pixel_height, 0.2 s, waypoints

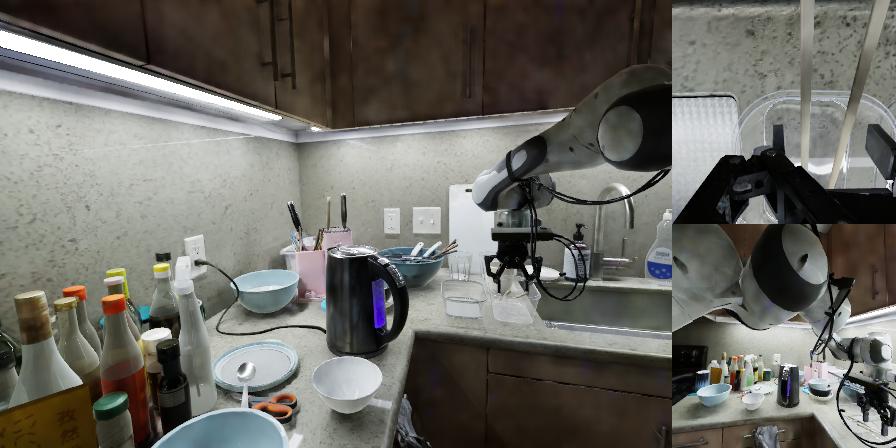R 470 330 856, -2 99 -12, -94 3 34, 62. Camera 419, -1 15 99, 100 4 0

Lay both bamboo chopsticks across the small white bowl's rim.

R510297069502498502499
